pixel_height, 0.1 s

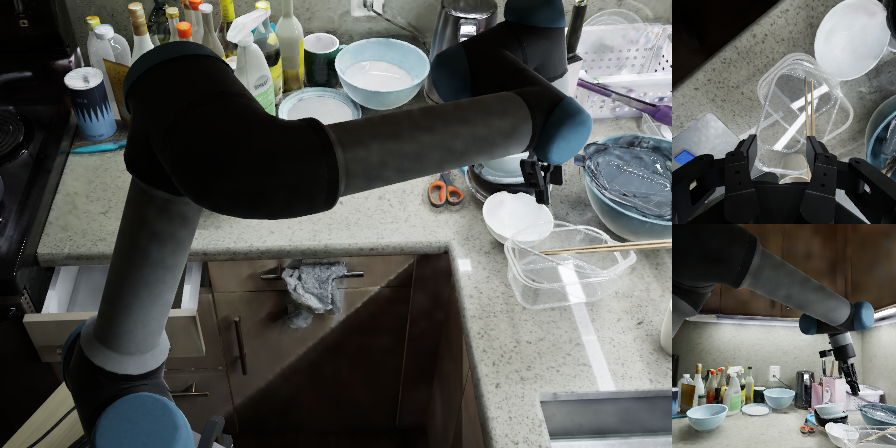R 331 753 830, 24 96 -15, 55 -1 83, 45. Camera 1013, 0 71 70, 100 0 0

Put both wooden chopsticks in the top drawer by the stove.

R595183266498495498501
